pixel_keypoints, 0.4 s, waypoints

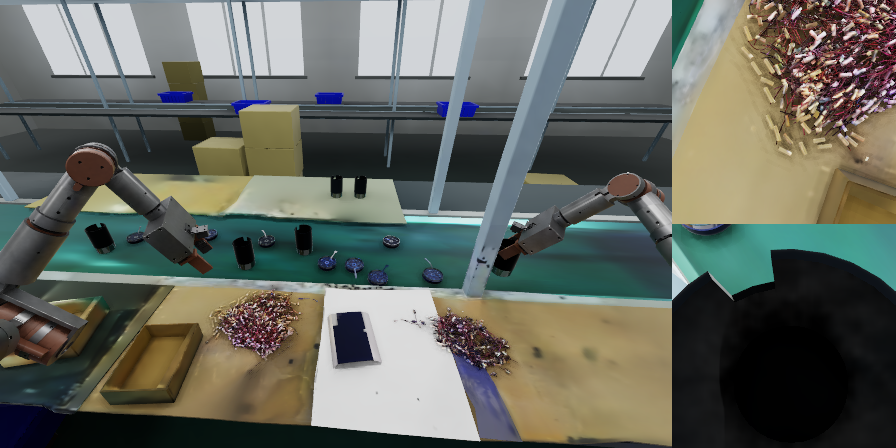R 501 70 796, -44 53 72, 63 -39 67, 65. L -319 80 663, 39 69 61, 36 49 -79, 72. Base. Camera 618, 0 -85 -52

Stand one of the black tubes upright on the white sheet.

R739522384689567400693545399 L332498499369567500370534500 B500500500
